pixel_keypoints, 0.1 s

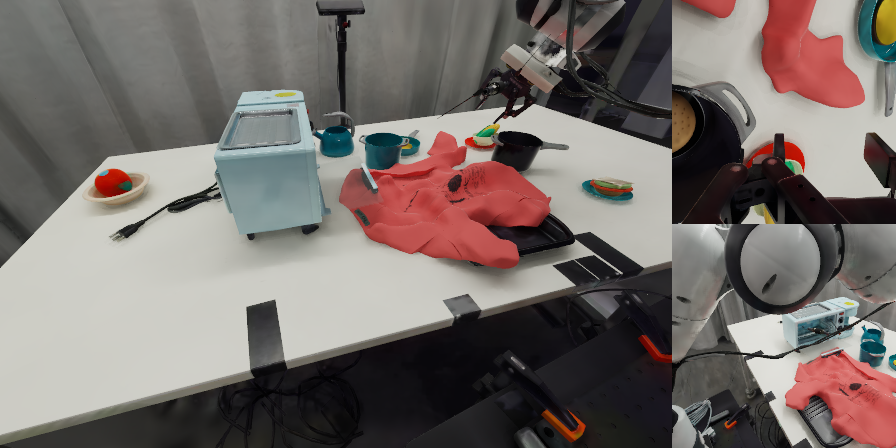R 441 -321 792, -30 48 83, -67 -72 17, 62. Camera 399, -4 -78 -62

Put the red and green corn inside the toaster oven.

R704266523680332531664307535
